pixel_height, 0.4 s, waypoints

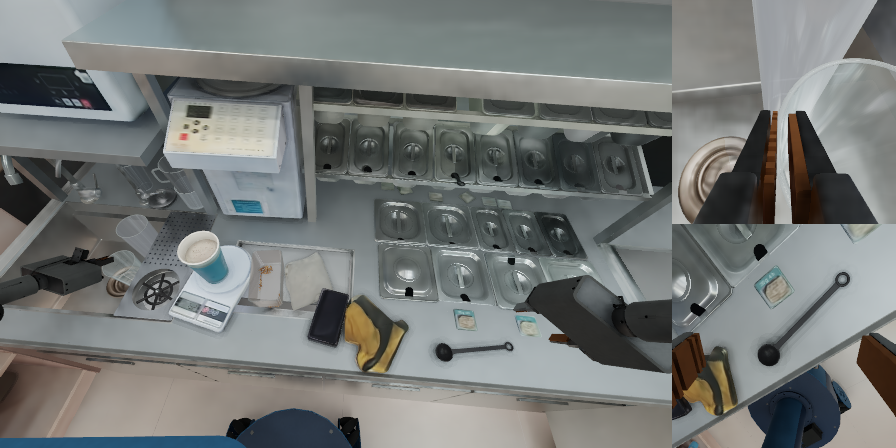R 382 494 149, -3 96 27, 73 21 -65, 68. L -635 723 384, 25 64 72, 96 -7 -27, 4. Base. Camera 908, 3 81 59, 100 -3 0

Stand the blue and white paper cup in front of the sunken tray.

R539323414500500500500 L108260183500500500529 B500500500
